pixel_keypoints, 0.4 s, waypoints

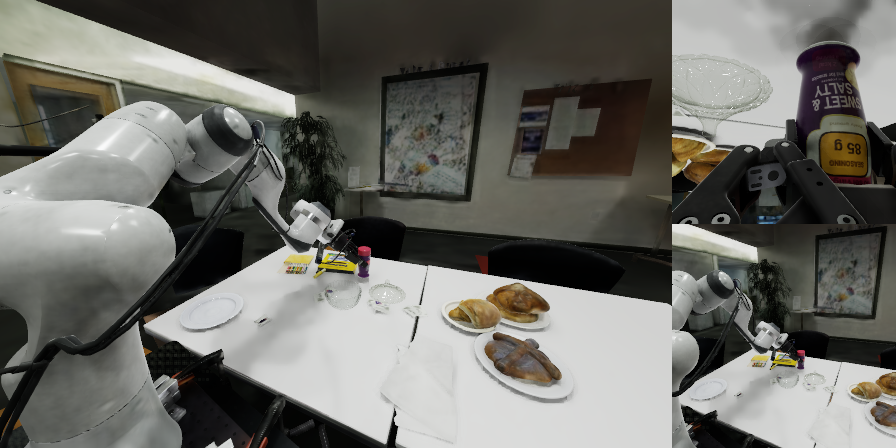R 111 149 951, 76 62 17, 3 -31 95, 51. Camera 494, -3 -96 -28

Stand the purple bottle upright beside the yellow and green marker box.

R508534501532563518531558478
